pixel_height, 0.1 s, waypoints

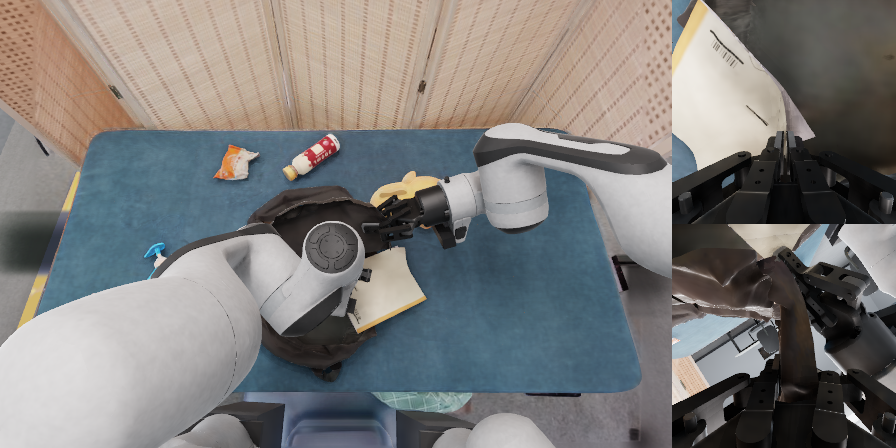R 58 667 285, -95 20 -22, 8 -55 -83, 10. L 6 763 214, 4 98 17, -97 0 24, 3. Camera 878, -1 92 40, 100 1 0

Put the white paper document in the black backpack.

R368226210500500500490 L320276109503498499497
